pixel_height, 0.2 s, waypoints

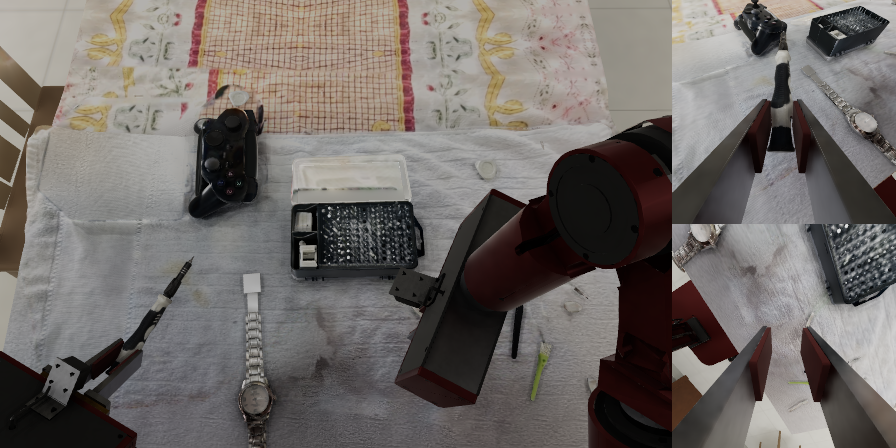R 87 491 93, -12 99 -1, 44 6 90, 24. L -233 532 65, 34 67 66, 89 0 -45, 17. Camera 624, -1 92 38, 100 1 0

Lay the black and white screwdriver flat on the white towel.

R490320111494582494499 L051348053500455500483
